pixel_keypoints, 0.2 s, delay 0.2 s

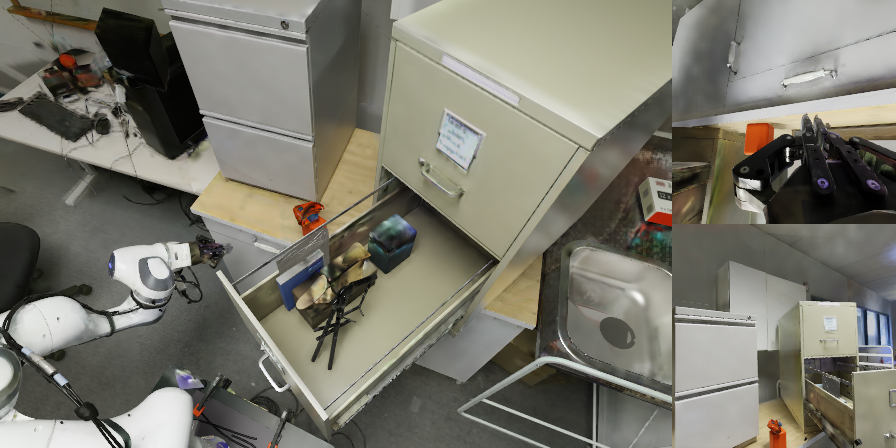R -351 81 1236, 64 -8 76, -63 -63 46, 0. Camera 1105, -1 -58 -81

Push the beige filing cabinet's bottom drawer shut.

R345565392387566395383555401
